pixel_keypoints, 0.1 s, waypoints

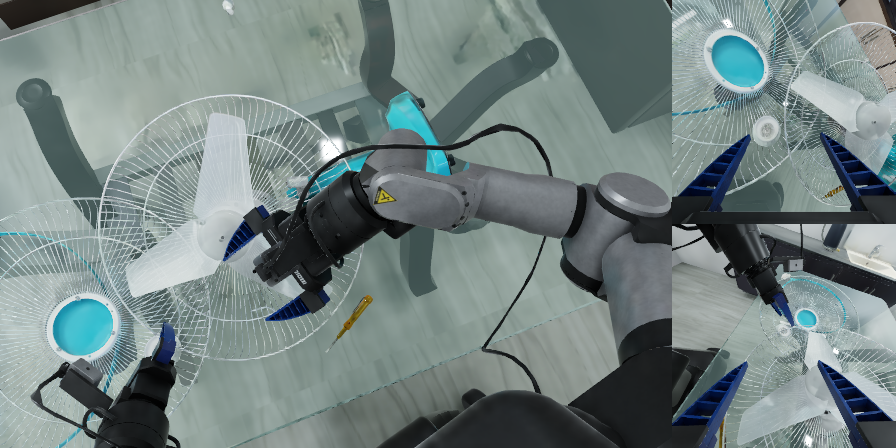R -120 87 884, -71 53 48, -58 -81 3, 102. L -287 205 954, -12 -43 89, 51 -80 -32, 102. Camera 1084, 0 -27 -96

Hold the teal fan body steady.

R436562486435660520365596494 L305775499335652500303737499
